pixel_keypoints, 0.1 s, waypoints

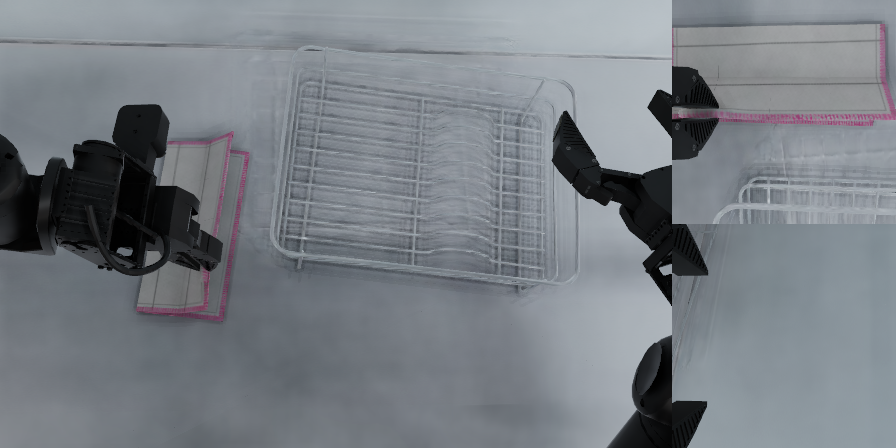R 292 -138 684, -27 -81 53, 96 -23 14, 108. L -169 43 785, 14 33 93, 99 2 -16, 9. Camera 847, 9 -31 -95

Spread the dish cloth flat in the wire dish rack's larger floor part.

L325500494372547495357546494
